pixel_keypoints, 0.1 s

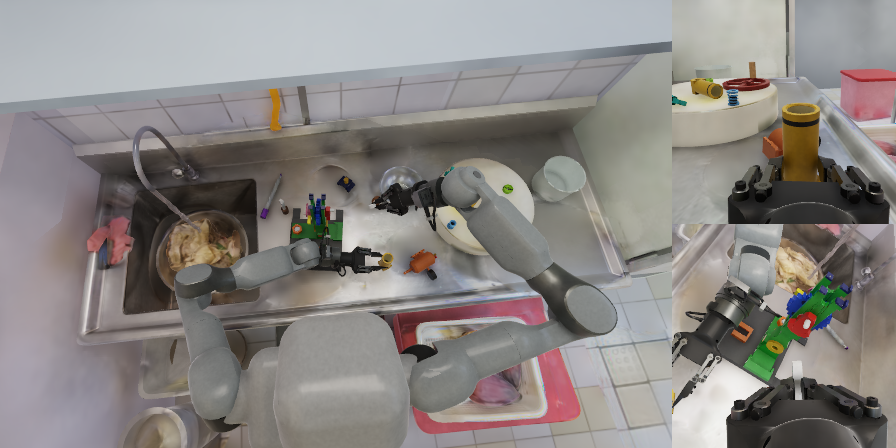R 116 -58 1058, -61 11 78, -36 -92 -15, 10. L 173 135 1213, 97 10 22, -2 94 -34, 38. Camera 1285, -2 -34 -94

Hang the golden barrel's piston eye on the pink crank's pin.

R567462500538476499537467501 L514553499547562504547554493
